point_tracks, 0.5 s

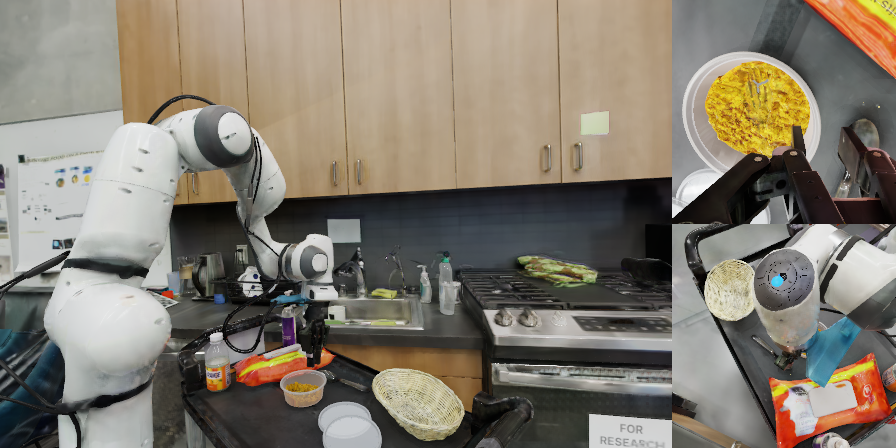R -61 374 889, -4 99 -14, 41 15 90, 32. Camera 467, -4 -100 -3
0: (315.9, 315.8, 0.906)
1: (309.2, 363.3, 0.866)
2: (318.2, 358.9, 0.912)

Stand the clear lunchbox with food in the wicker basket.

0: (315.3, 324.7, 0.901)
1: (309.1, 372.9, 0.862)
2: (318.3, 367.6, 0.909)
